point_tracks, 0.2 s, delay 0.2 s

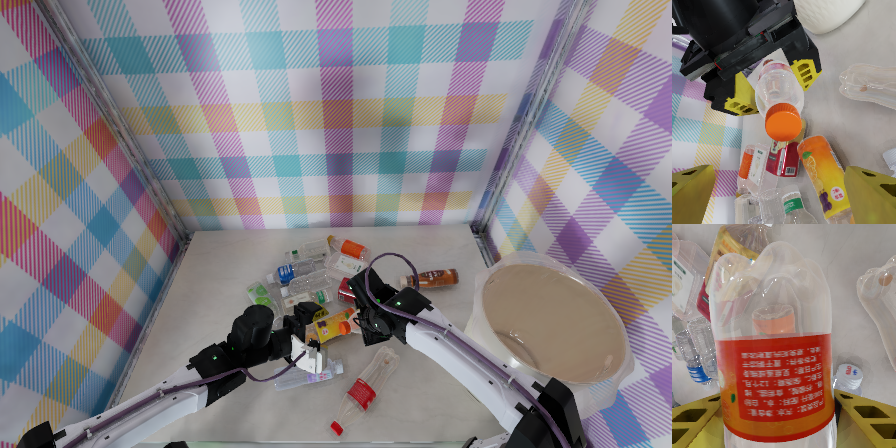R 76 237 758, -13 33 93, 24 92 -30, 52. L -30 244 700, 82 -4 57, -3 99 12, 79. Camera 888, -3 -70 -71
0: (379.2, 317.5, 0.646)
1: (362.8, 305.1, 0.768)
2: (370.6, 334.9, 0.747)
10: (274.0, 344.8, 0.632)
11: (322.4, 351.2, 0.706)
12: (323.6, 309.9, 0.694)

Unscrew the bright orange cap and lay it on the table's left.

0: (378.8, 317.1, 0.646)
1: (364.3, 312.7, 0.763)
2: (367.6, 325.5, 0.754)
10: (274.3, 344.4, 0.630)
11: (323.3, 350.7, 0.703)
12: (324.3, 309.4, 0.691)
